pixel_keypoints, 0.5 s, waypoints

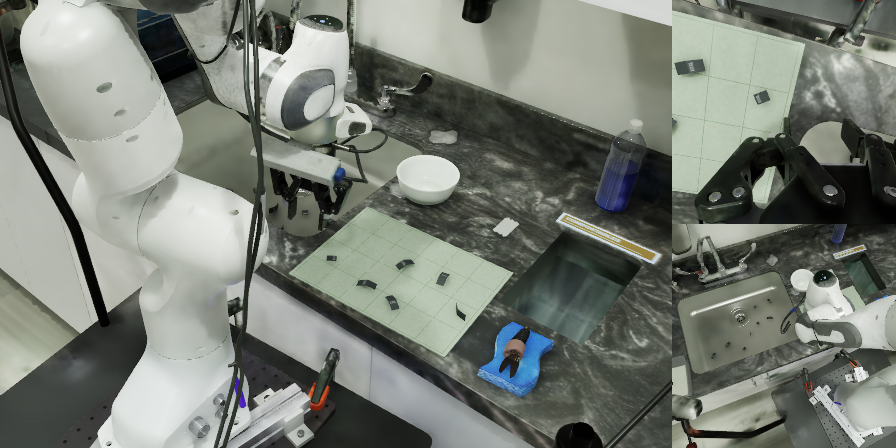R -49 -9 1233, -9 80 59, -91 -31 29, 55. Camera 830, 1 -78 -63

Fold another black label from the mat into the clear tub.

R534480435552574445511561441
